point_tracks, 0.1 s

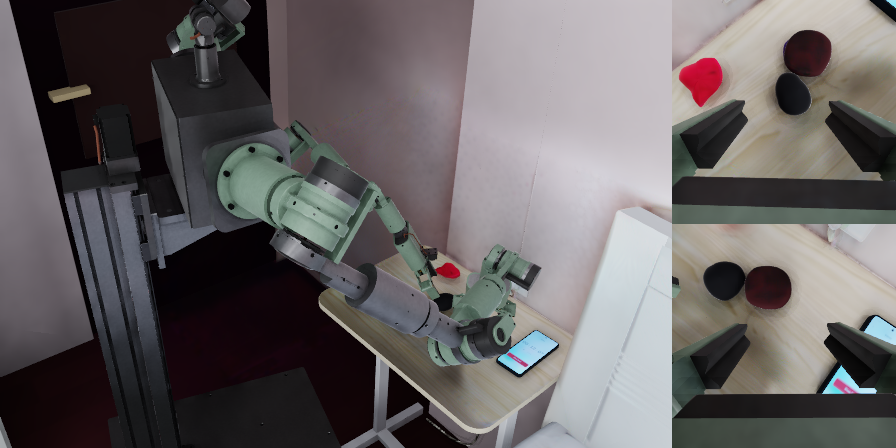R 363 225 1838, 9 47 88, 98 13 -17, 73. L 259 164 1941, 50 73 47, -4 56 -83, 75. Base. Camera 1290, 0 -83 -56
0: (486.2, 295.7, 1.732)
1: (463.2, 311.6, 1.846)
2: (501.2, 317.1, 1.830)
10: (414.3, 253.8, 1.884)
11: (436.0, 297.9, 1.901)
12: (433.5, 275.1, 1.980)
base: (0.000, 0.000, 0.000)

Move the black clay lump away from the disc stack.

0: (486.3, 295.7, 1.732)
1: (462.8, 311.6, 1.846)
2: (501.6, 317.2, 1.830)
10: (415.5, 257.8, 1.882)
11: (438.2, 300.8, 1.904)
12: (432.7, 277.6, 1.982)
